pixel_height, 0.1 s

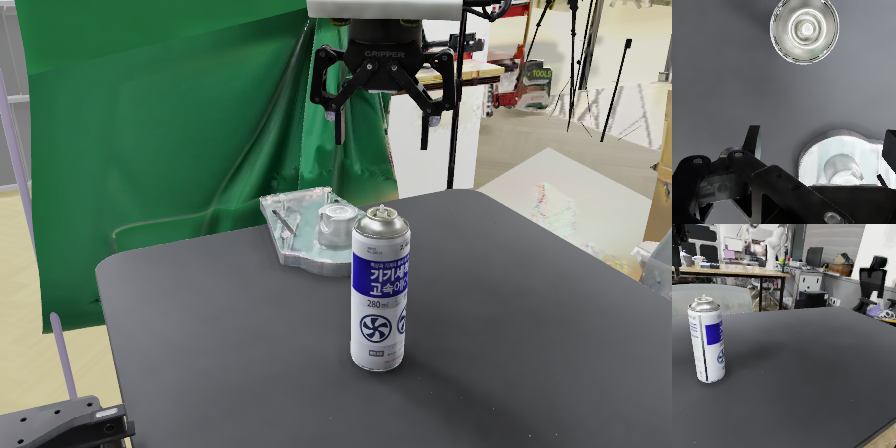R 50 214 640, 1 100 -1, -98 2 20, 88. Camera 442, 0 43 90, 100 0 0

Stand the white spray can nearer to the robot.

R375148239501497502501
